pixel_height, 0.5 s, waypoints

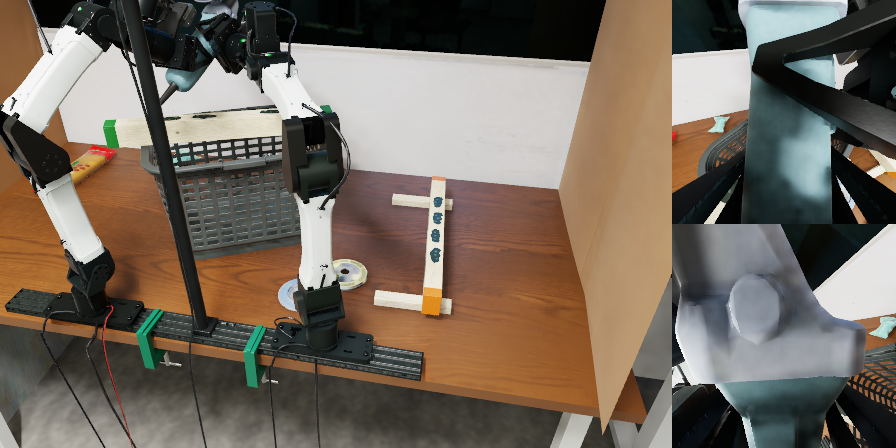R -275 343 1218, -78 -3 62, 28 88 39, 62. L -293 374 1171, 47 49 74, 86 -6 -51, 56. Camera 853, 0 56 83, 100 -1 0

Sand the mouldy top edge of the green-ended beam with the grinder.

R207026536506499503460 L201072450494501505514
